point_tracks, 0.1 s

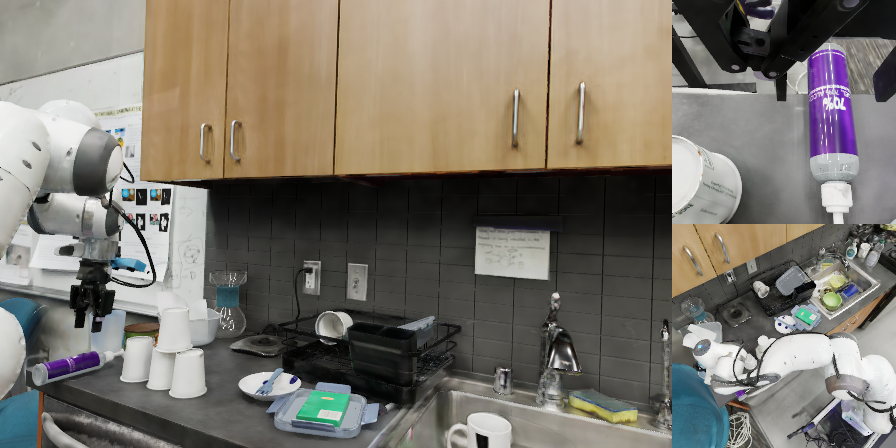R -606 253 1030, -8 99 -9, -88 -3 48, 65. Camera 381, 3 -100 1
0: (94.3, 278.0, 1.041)
1: (98.5, 330.0, 1.010)
2: (77.6, 324.9, 1.051)

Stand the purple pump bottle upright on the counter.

0: (95.4, 279.3, 1.048)
1: (99.5, 330.8, 1.017)
2: (78.9, 325.7, 1.058)
